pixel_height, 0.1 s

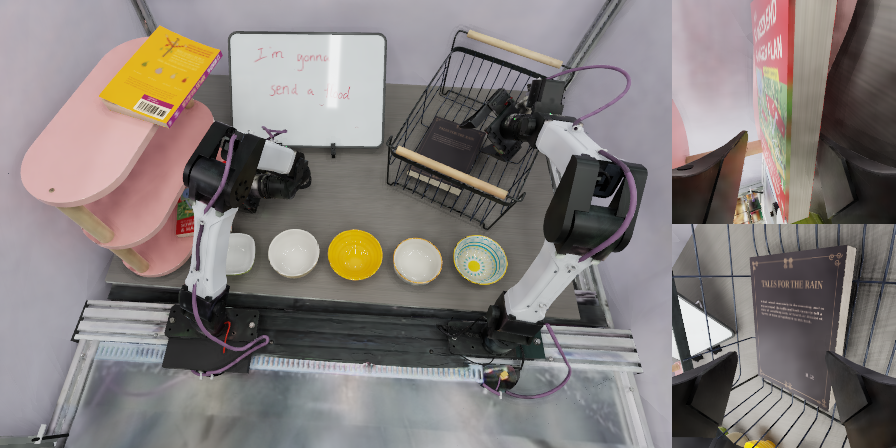R 350 750 638, -23 69 69, 72 60 -36, 86. L -286 837 511, -90 34 26, 36 93 5, 58. Camera 887, 0 89 46, 100 0 0

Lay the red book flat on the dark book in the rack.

R477142124493500500499 L221198048499500500501
